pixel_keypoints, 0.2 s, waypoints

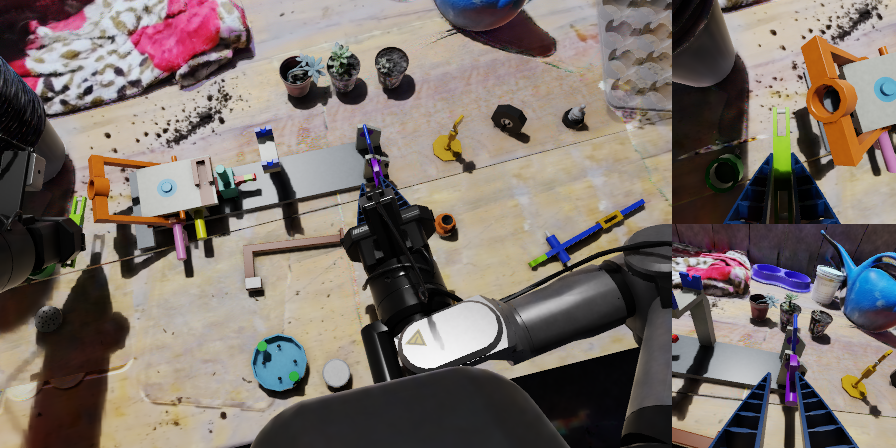R 55 -50 794, -20 -75 63, 93 -35 -11, 23. L -375 10 788, 4 -18 98, 100 0 -4, 16. Camera 841, 0 -31 -95

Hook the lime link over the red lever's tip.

R565565495515470477547444475 L159511417226482429211483429
